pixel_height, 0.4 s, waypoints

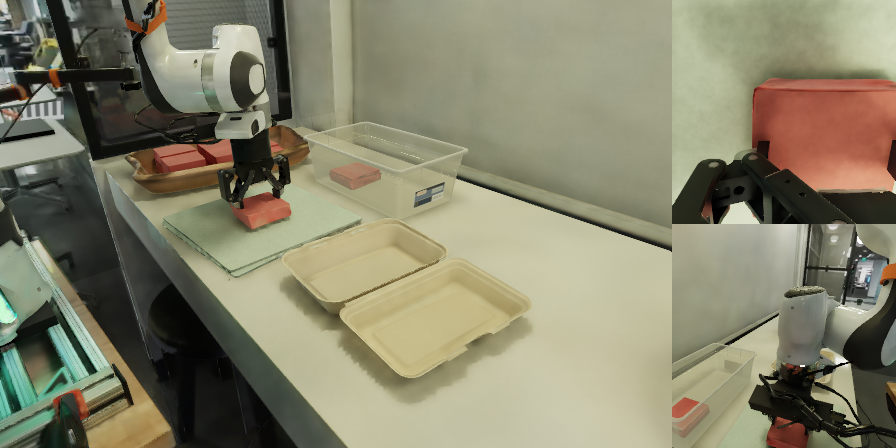R -172 384 840, 1 100 -1, 80 0 59, 78. Camera 409, -2 45 89, 100 5 0

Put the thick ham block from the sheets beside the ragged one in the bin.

R258168115500499501460
